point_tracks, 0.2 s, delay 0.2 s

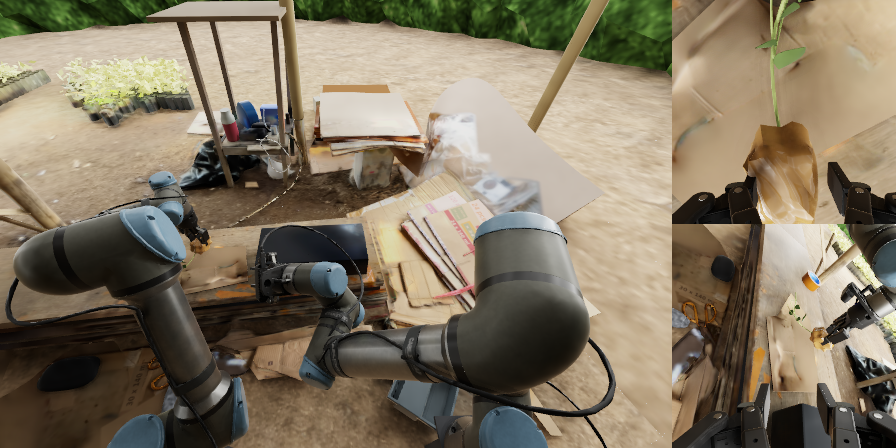R -236 155 790, -76 10 65, -7 -99 8, 45. L -552 74 1089, 1 70 71, -91 -28 29, 60. Camera 904, -1 -70 -71
0: (281.0, 278.1, 0.713)
1: (255.9, 288.1, 0.788)
2: (254.9, 265.7, 0.793)
10: (187.2, 221.1, 1.004)
11: (191.6, 239.3, 1.101)
12: (206.9, 245.3, 1.077)

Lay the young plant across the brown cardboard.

0: (280.9, 278.1, 0.713)
1: (255.9, 288.1, 0.788)
2: (254.9, 265.7, 0.793)
10: (179.5, 225.9, 0.989)
11: (187.0, 247.1, 1.074)
12: (197.3, 246.6, 1.076)
